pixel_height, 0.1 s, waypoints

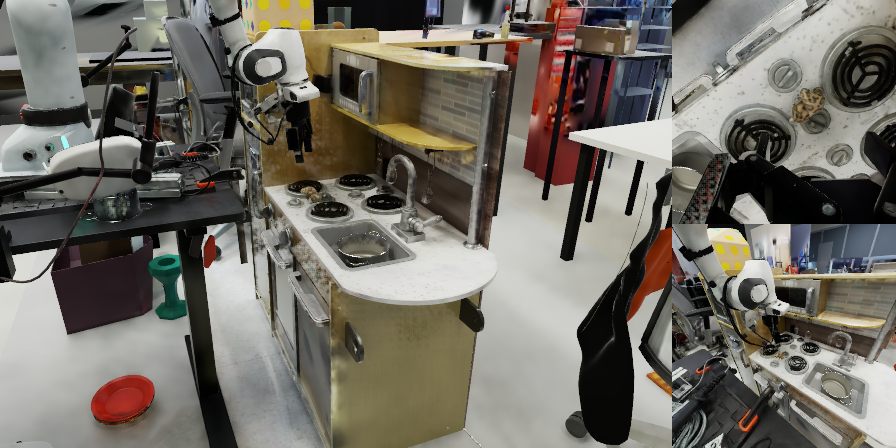R -89 423 1419, 12 99 3, 22 -6 97, 84. Camera 626, 0 40 91, 100 0 0

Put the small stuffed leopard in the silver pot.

R309164182499501499500
